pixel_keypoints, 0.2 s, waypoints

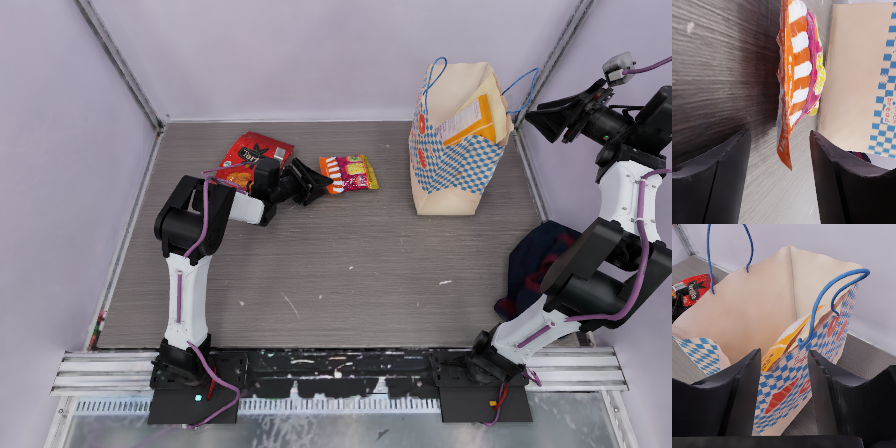R 409 -228 727, -66 -63 41, 75 -54 38, 40. L -33 -108 1010, 68 -38 63, 40 -53 -75, 47. Camera 855, -1 -50 -87

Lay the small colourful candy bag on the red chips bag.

R758379500692342498710321502 L461459508498425503489450509
